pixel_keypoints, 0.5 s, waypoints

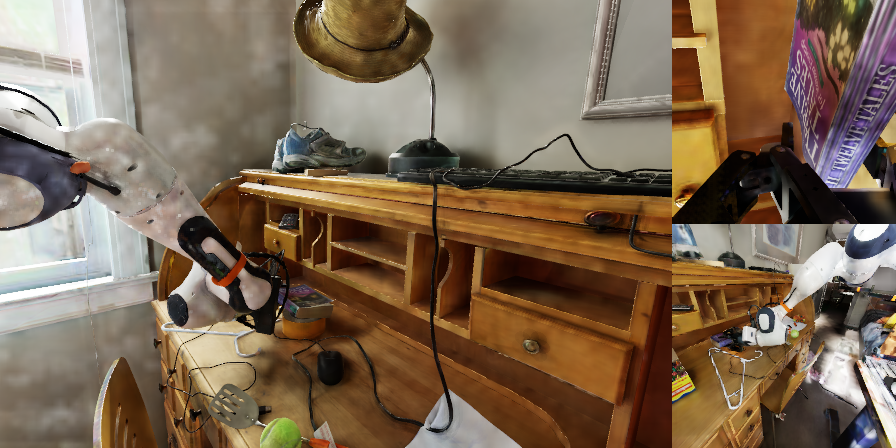R -154 202 951, 47 8 88, -13 99 -2, 44. Camera 459, 2 -98 -19

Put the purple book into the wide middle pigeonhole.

R416609491446591491446601494
